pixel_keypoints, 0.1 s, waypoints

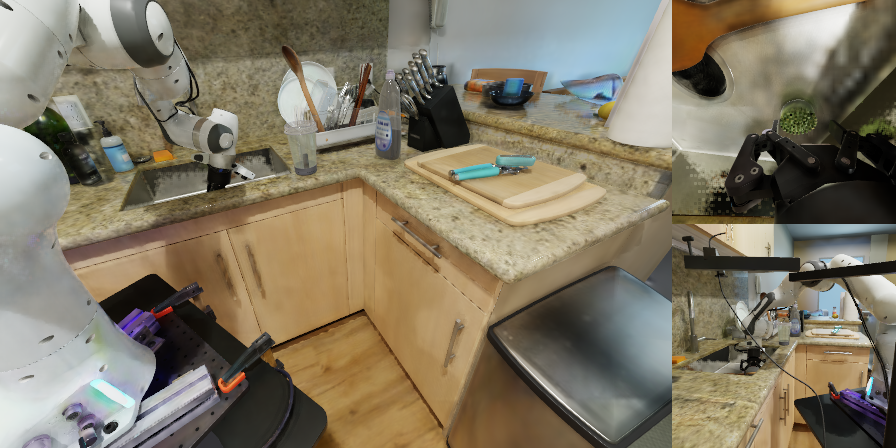R -430 -40 983, -23 92 33, 63 40 -67, 88. Camera 513, -6 -84 -55

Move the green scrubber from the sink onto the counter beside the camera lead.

R385441517378481512387496520
